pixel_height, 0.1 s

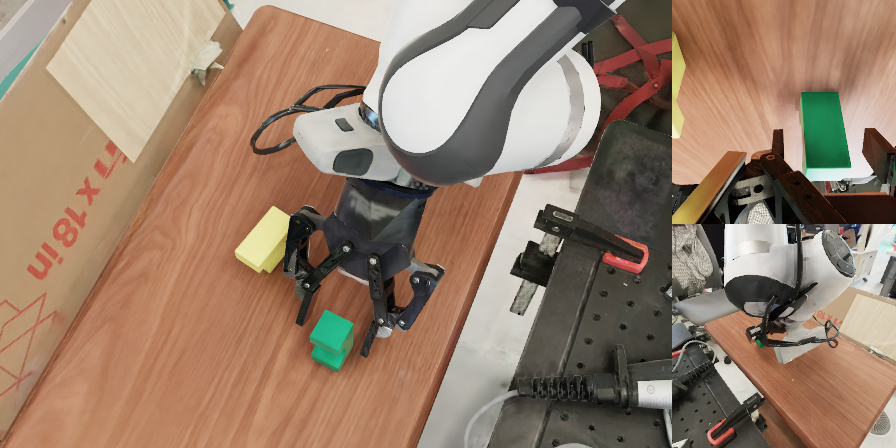R 0 821 314, -28 78 -55, 89 0 -46, 61. Camera 863, 0 89 46, 100 0 0

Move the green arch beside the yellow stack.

R339326048506500497501
